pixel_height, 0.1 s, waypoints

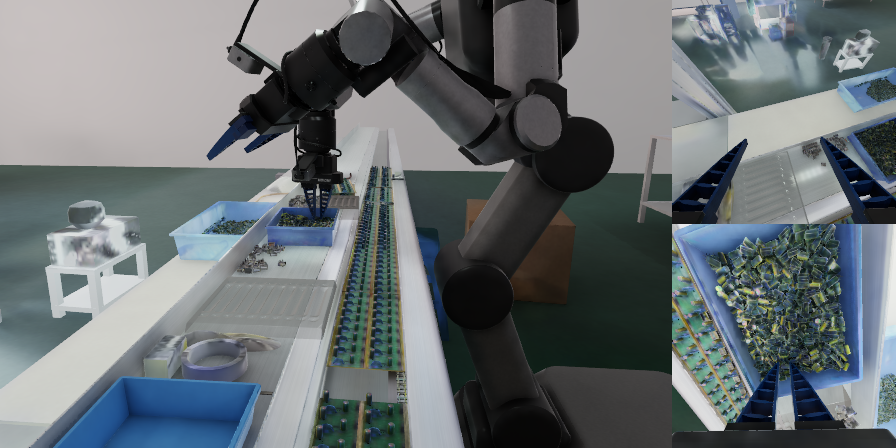R -43 275 1190, 0 100 0, -95 0 31, 13. L -160 83 798, -75 59 29, 36 0 93, 101. Camera 311, 0 24 97, 100 0 0

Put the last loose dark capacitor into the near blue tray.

R318214035500499500496
